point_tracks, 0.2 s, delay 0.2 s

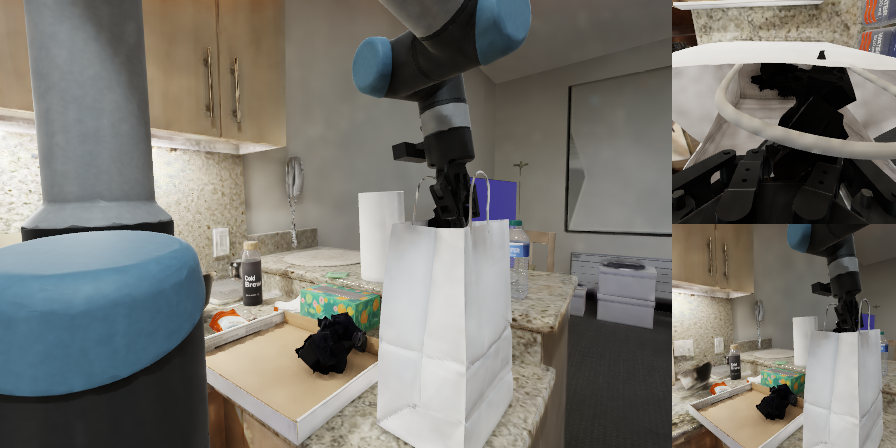R 202 9 529, 14 99 -3, 69 -8 72, 0. Camera 386, -2 -100 -8
0: (449.8, 156.5, 0.532)
1: (457.8, 229.8, 0.522)
2: (463.0, 228.7, 0.537)

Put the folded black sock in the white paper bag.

0: (450.4, 179.7, 0.538)
1: (458.1, 252.6, 0.527)
2: (463.3, 251.0, 0.542)
